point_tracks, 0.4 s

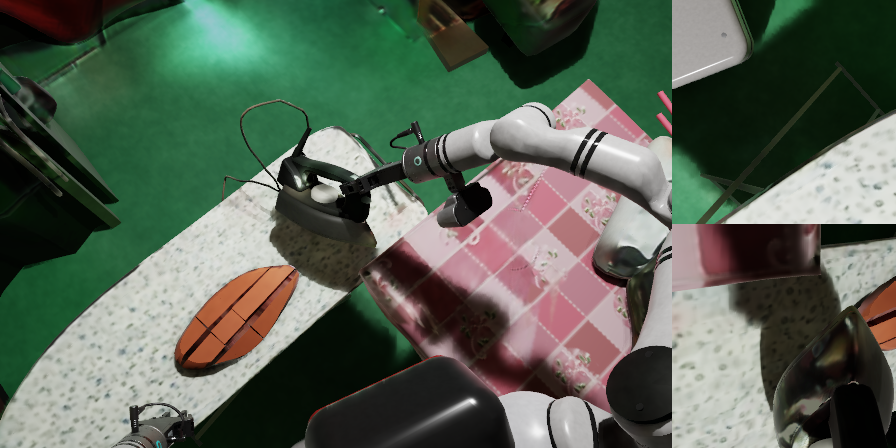R 30 -66 924, -65 16 74, -65 38 -66, 26. L -256 308 863, -2 8 100, -100 8 -3, 21. Camera 1038, 0 -32 -95
0: (406.5, 167.9, 0.835)
1: (361.9, 180.4, 0.939)
2: (344.9, 189.5, 0.909)
10: (149.9, 443.1, 0.743)
11: (161.1, 420.0, 0.862)
12: (187.3, 417.7, 0.863)

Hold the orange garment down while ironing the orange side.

0: (409.4, 166.8, 0.835)
1: (360.5, 182.1, 0.932)
2: (352.8, 185.7, 0.919)
10: (149.8, 443.1, 0.743)
11: (160.7, 420.0, 0.862)
12: (187.5, 417.7, 0.863)
